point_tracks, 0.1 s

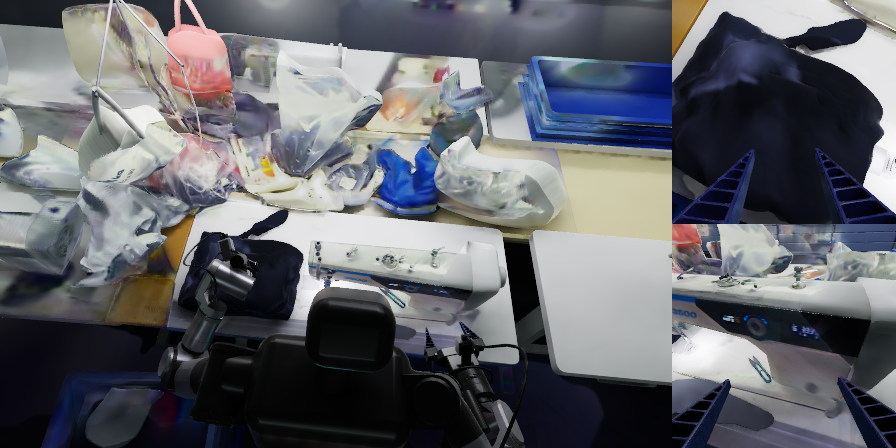R 317 303 1209, -19 -67 71, 98 -15 12, 103. L -306 151 1341, -12 -2 99, 94 -32 11, 61. Camera 1401, 2 -52 -86
0: (461.0, 364.9, 1.123)
1: (424.2, 331.1, 1.201)
2: (464.2, 323.7, 1.217)
10: (237.3, 275.5, 1.222)
11: (253.6, 266.3, 1.346)
12: (229.7, 274.5, 1.337)

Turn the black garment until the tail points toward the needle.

10: (239.3, 272.7, 1.232)
11: (253.7, 265.0, 1.357)
12: (230.7, 275.0, 1.345)
